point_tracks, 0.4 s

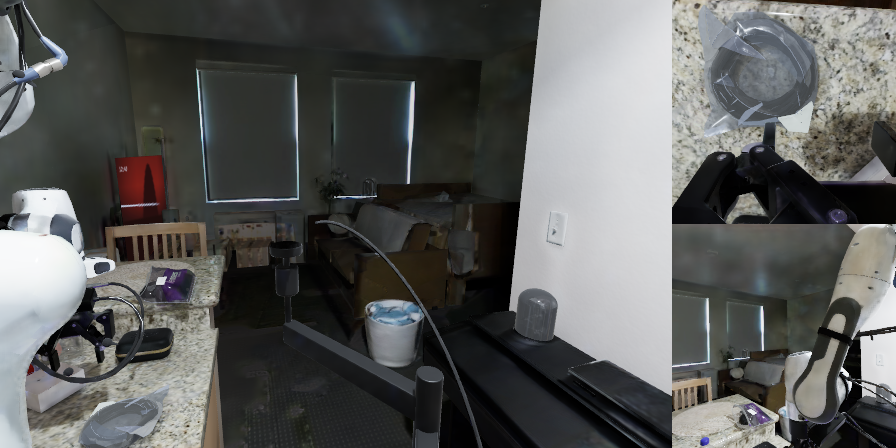R -509 276 682, 3 97 23, -95 10 -31, 71. Camera 564, 0 -98 -20
0: (66.4, 307.6, 0.655)
1: (105.6, 358.2, 0.696)
2: (51.6, 368.7, 0.668)

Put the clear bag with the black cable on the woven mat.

0: (78.4, 340.7, 0.663)
1: (113.7, 390.4, 0.702)
2: (60.0, 401.0, 0.672)
